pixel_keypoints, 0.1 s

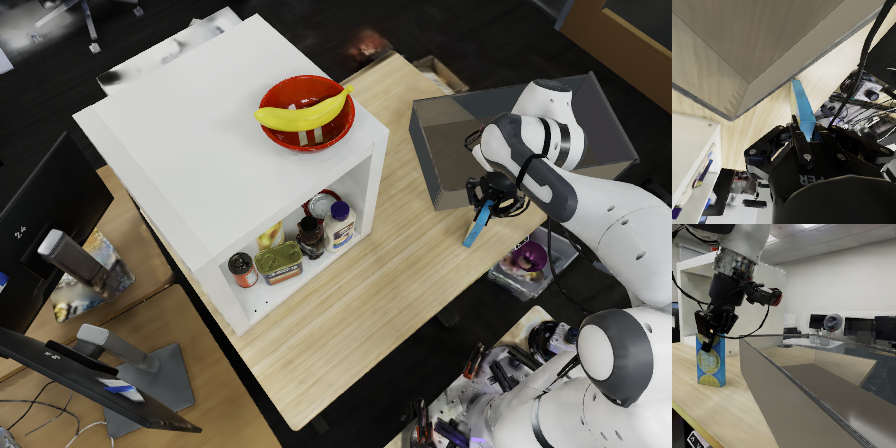R 342 -14 1107, -16 70 70, 89 40 -20, 20. Camera 1078, 1 -45 -89

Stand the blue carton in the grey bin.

R665431497638485497652493498
